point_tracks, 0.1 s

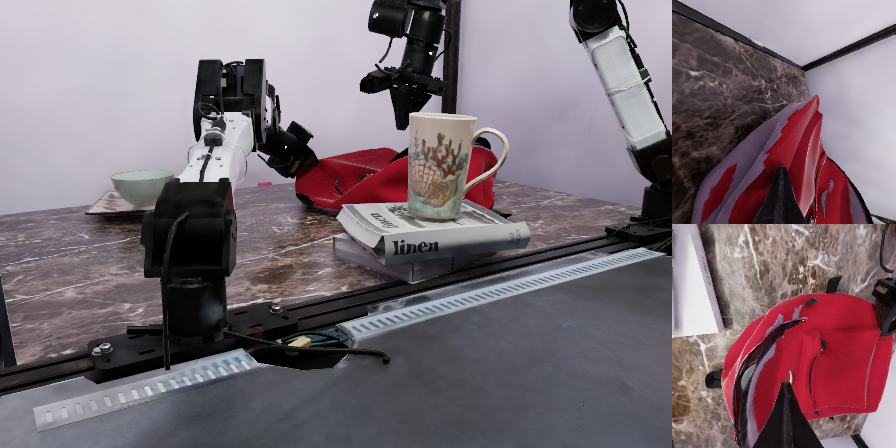R 120 -183 1082, -22 94 27, -59 -35 73, 0. L -43 -133 1267, 61 22 77, 54 -81 -20, 0. Camera 269, -1 -97 -25
0: (419.5, 55.9, 1.049)
1: (406.1, 124.3, 1.074)
2: (398.6, 121.8, 1.089)
10: (277.2, 143.4, 1.175)
11: (318.4, 157.5, 1.265)
12: (313.3, 165.4, 1.269)

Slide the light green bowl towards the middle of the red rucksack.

0: (437.1, 49.4, 1.057)
1: (423.4, 117.4, 1.081)
2: (415.8, 115.1, 1.095)
10: (275.8, 130.0, 1.167)
11: (317.5, 143.0, 1.257)
12: (312.5, 151.0, 1.262)
